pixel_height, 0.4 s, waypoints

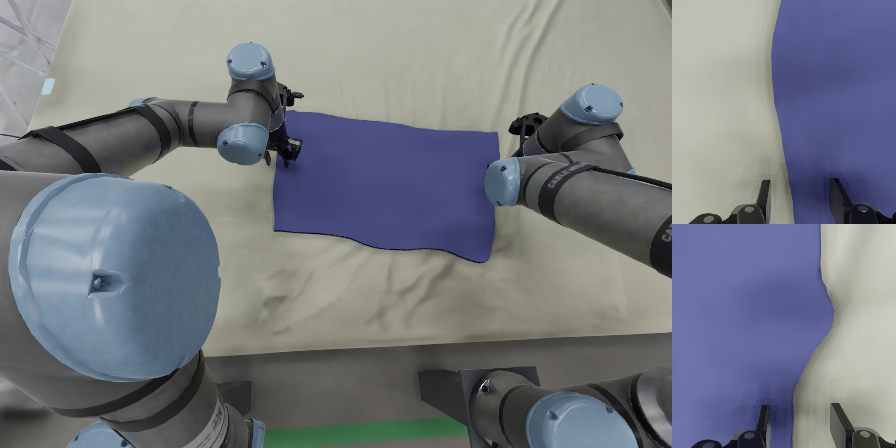R 423 724 366, 0 100 1, 99 0 -13, 44. L -134 726 443, 0 100 0, 99 0 -13, 44. Camera 751, 2 94 35, 100 -2 0

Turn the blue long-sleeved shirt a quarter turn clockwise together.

R499191021500500500499 L278162019500500500501
